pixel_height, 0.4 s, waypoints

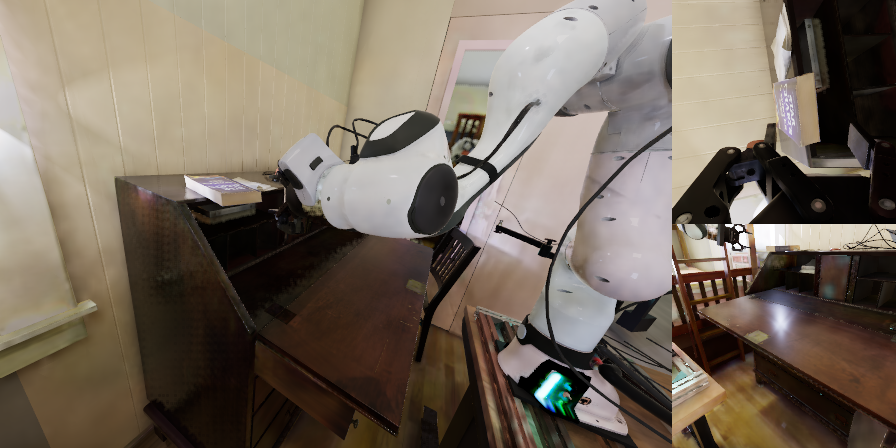R -111 117 463, -62 24 75, 11 97 -22, 66. Camera 419, 5 33 94, 99 -16 0

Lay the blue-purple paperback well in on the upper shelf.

R262192305510495501499
